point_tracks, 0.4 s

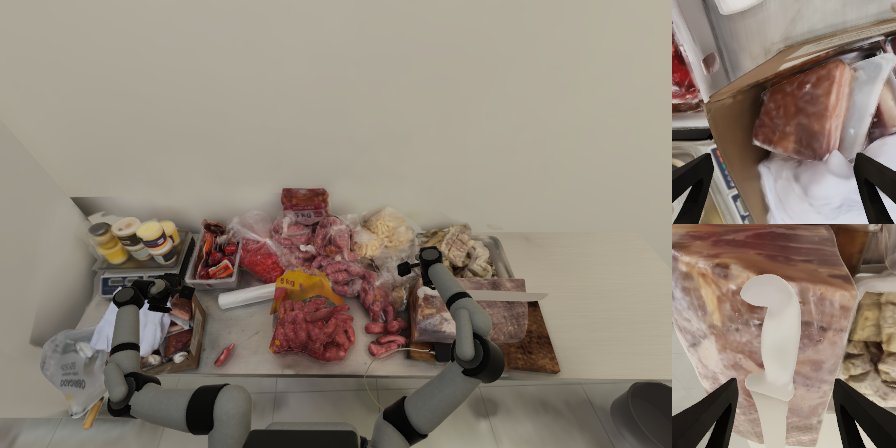R 342 199 1067, 29 66 70, 5 -74 67, 60. L -594 268 1102, -3 49 87, -12 86 -49, 89. Camera 1206, -2 -69 -73
0: (429.8, 260.7, 0.984)
1: (434.2, 290.0, 1.040)
2: (430.6, 270.6, 1.094)
10: (157.7, 287.0, 0.998)
11: (167.9, 312.2, 1.075)
12: (179.3, 282.9, 1.129)

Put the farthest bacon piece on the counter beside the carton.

0: (430.7, 260.0, 0.982)
1: (435.0, 289.6, 1.038)
2: (431.4, 270.3, 1.092)
10: (157.7, 287.0, 0.998)
11: (167.9, 312.3, 1.075)
12: (179.3, 282.8, 1.129)
